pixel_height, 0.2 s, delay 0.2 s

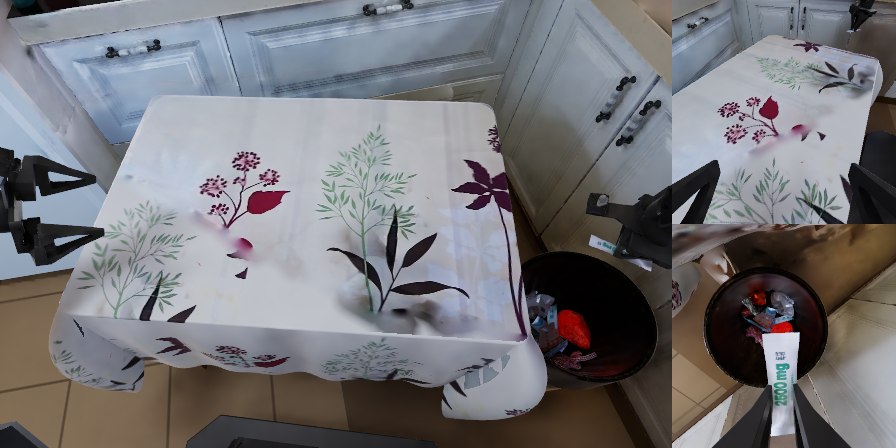R 453 629 328, -2 99 14, 46 -12 88, 15. L -374 482 339, 83 42 36, 40 0 -92, 99. Base. Camera 677, -3 85 53, 100 4 0

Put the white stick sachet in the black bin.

R621250047500499500485 L091205195500500500500 B500500500
